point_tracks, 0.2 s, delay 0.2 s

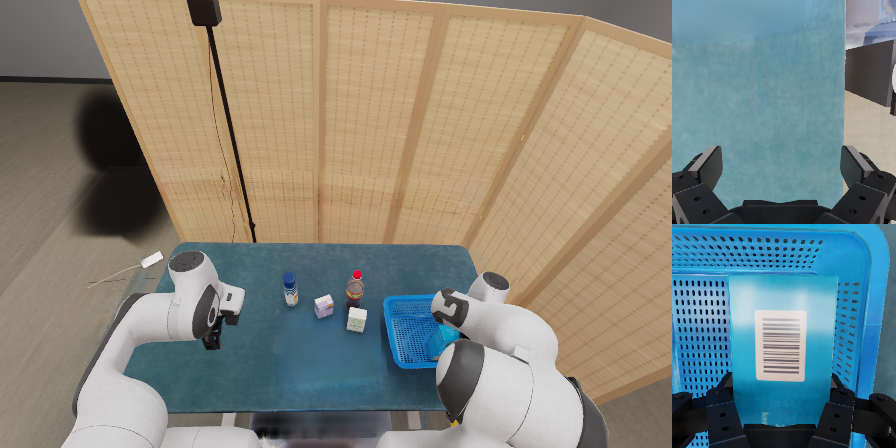R 416 383 1057, -4 71 71, 7 71 -70, 51. L -323 304 882, -3 70 72, -4 72 -70, 85. Camera 1155, 3 -69 -72
0: (469.4, 318.4, 0.973)
1: (453.8, 326.0, 1.082)
2: (461.0, 345.8, 1.032)
10: (212.3, 309.5, 0.796)
11: (217.4, 348.6, 0.845)
12: (228.1, 313.4, 0.918)

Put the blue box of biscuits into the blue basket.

0: (468.6, 320.0, 0.972)
1: (455.1, 332.2, 1.069)
2: (458.1, 340.8, 1.048)
10: (212.2, 309.4, 0.796)
11: (217.4, 348.6, 0.845)
12: (228.0, 313.4, 0.918)
